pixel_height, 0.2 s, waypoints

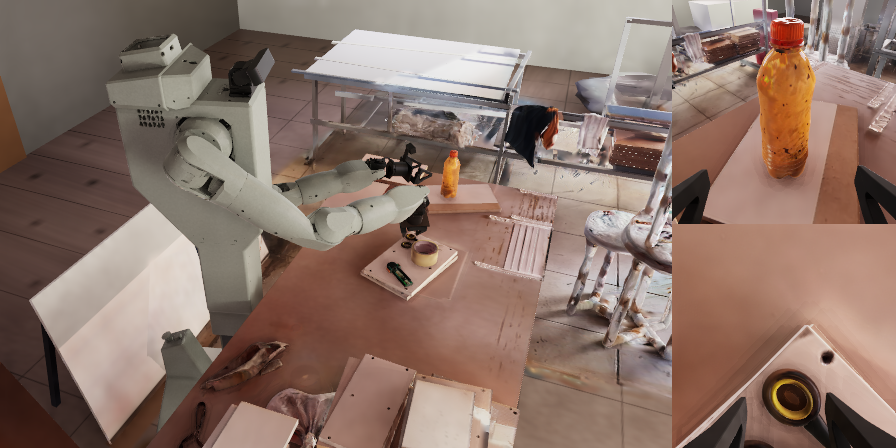R 272 1253 1771, -5 94 33, 99 2 10, 47. L 349 1146 2057, 92 21 33, 34 0 -94, 89. Camera 1307, 0 56 83, 100 0 0

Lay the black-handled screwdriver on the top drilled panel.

R411225095501499499499 L424170161500500500501
